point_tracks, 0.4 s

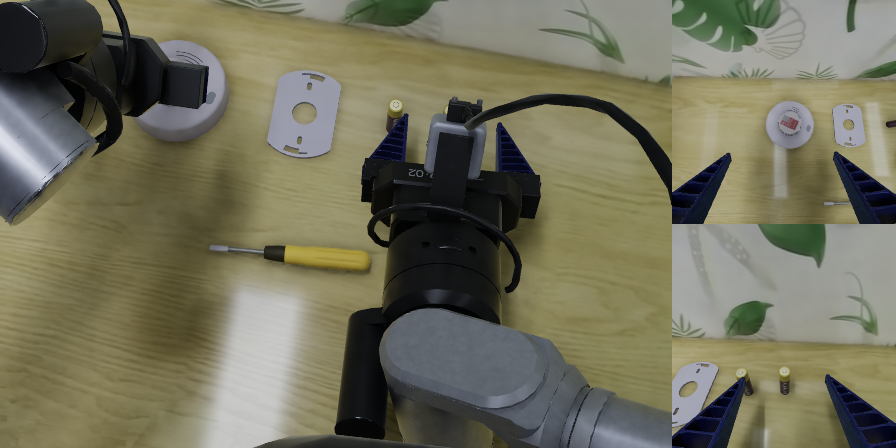R 103 -85 898, 10 -76 64, 99 10 -4, 81. L -172 -131 813, 9 -28 96, 99 15 -5, 103. Camera 885, 0 -34 -94
0: (447.8, 230.9, 0.820)
1: (395.1, 121.8, 0.900)
2: (509.8, 133.0, 0.896)
10: (70.2, 82.5, 0.699)
11: (196.5, 71.0, 0.810)
12: (46.5, 49.2, 0.816)

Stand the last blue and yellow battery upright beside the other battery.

0: (447.5, 233.4, 0.802)
1: (380.9, 120.5, 0.882)
2: (523.3, 134.3, 0.877)
10: (70.0, 82.5, 0.699)
11: (196.8, 71.1, 0.810)
12: (46.2, 49.1, 0.816)
